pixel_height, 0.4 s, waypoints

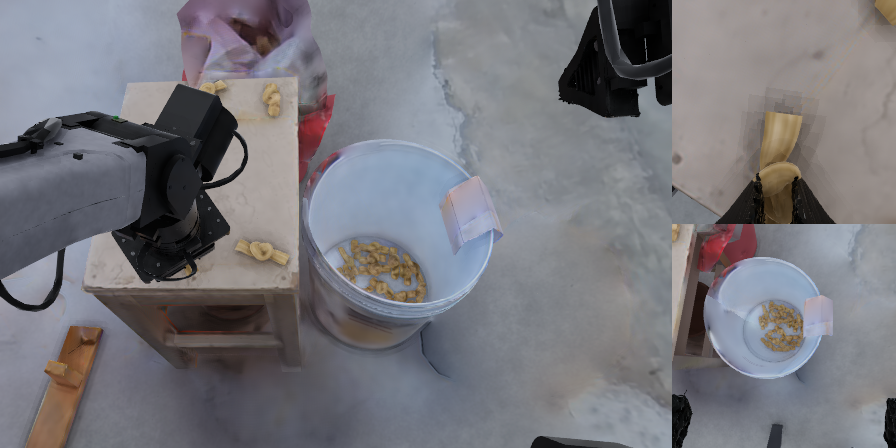R 233 242 256, -9 87 48, 99 1 17, 94. L -152 530 239, -15 97 18, 78 1 62, 14. Camera 553, 6 88 47, 100 -7 0

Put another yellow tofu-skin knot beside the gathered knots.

R630081311 L169232075501500500498
